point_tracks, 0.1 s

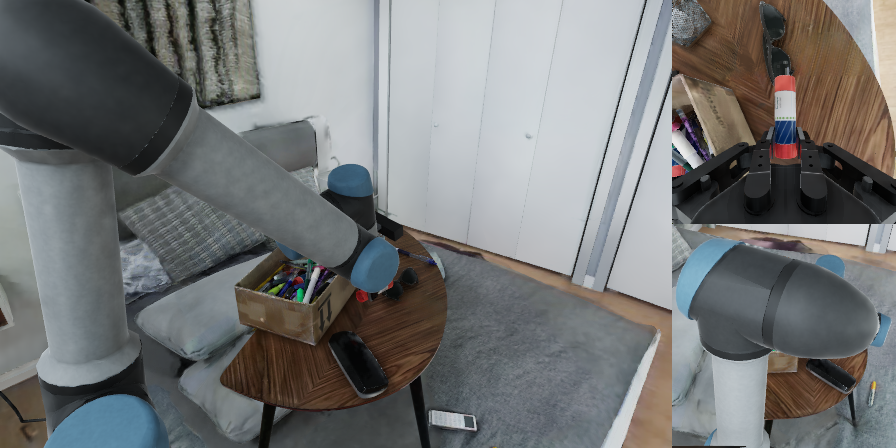R 68 144 847, 15 77 63, 65 40 -65, 24. Camera 599, -6 -89 -45
0: (360.8, 249.8, 0.772)
1: (360.2, 284.3, 0.861)
2: (374.1, 294.4, 0.833)

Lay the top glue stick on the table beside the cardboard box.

0: (360.4, 266.6, 0.775)
1: (366.0, 300.9, 0.858)
2: (373.3, 304.6, 0.847)
